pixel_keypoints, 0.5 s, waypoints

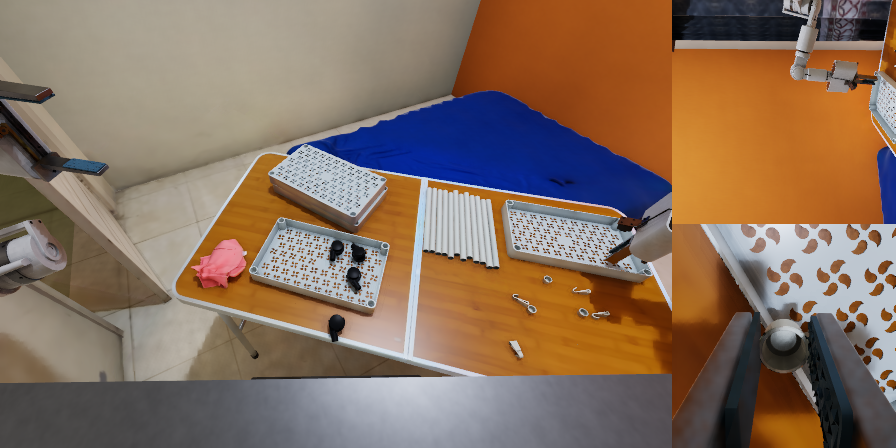R 671 75 698, 1 56 83, 69 -61 40, 17. L -329 -109 358, 98 16 -12, -1 64 77, 94. Base. Camera 668, 0 -64 -77

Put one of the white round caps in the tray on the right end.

R809488560764529564768523550 L155351500264424504196297494 B500500502
